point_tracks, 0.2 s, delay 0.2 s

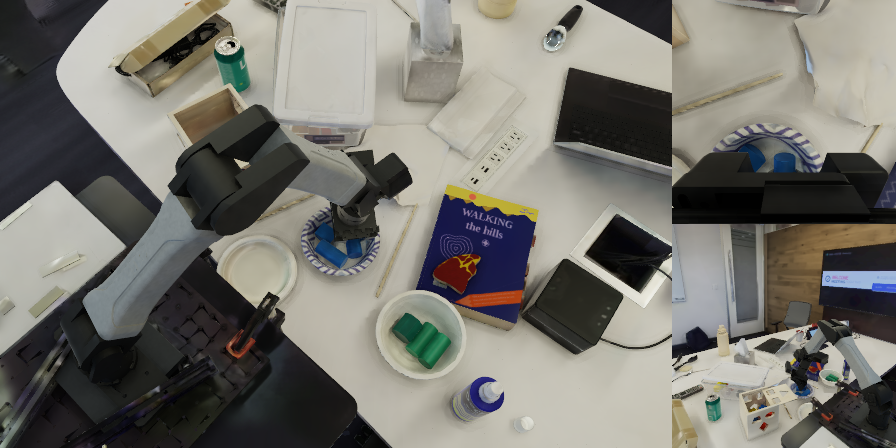R 32 29 1001, -5 13 99, 99 -12 6, 26. Camera 932, 0 -45 -89
0: (357.9, 232.3, 0.882)
1: (340.7, 240.6, 1.000)
2: (364.0, 237.7, 1.003)

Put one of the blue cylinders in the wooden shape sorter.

0: (341.9, 200.5, 0.789)
1: (326.1, 213.3, 0.906)
2: (346.3, 210.7, 0.909)
